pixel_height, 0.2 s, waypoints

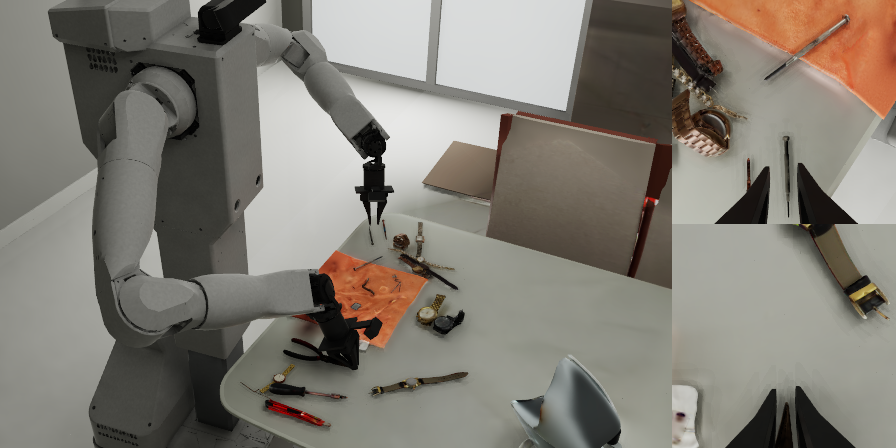R 40 1280 1310, 41 90 -13, -31 0 -95, 13. L 104 1220 1799, 1 94 -33, -100 0 -4, 19. Camera 1292, 0 56 83, 100 0 0

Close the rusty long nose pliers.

R354359027501500499514 L374221072499501499501
